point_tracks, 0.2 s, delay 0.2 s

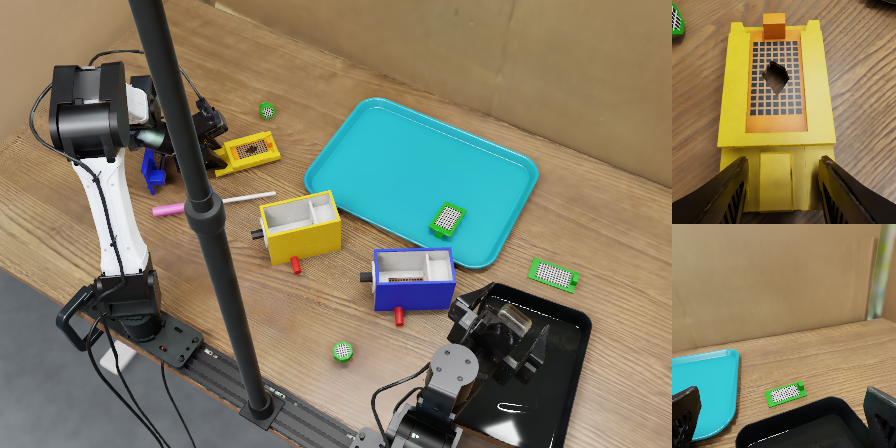R 257 123 957, 67 -61 43, 74 60 -30, 90. L -238 -136 1349, 68 20 71, 33 77 -54, 41. Camera 1067, -1 -56 -83
0: (466.6, 369.2, 0.904)
1: (484.6, 286.4, 0.973)
2: (547.7, 335.3, 0.940)
10: (167.1, 139.0, 1.264)
11: (221.7, 167.4, 1.332)
12: (214.5, 145.5, 1.366)

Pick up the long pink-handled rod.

0: (466.6, 369.1, 0.904)
1: (484.6, 286.3, 0.973)
2: (547.7, 335.3, 0.940)
10: (160.6, 129.5, 1.247)
11: (216.3, 157.8, 1.317)
12: (208.9, 135.2, 1.348)
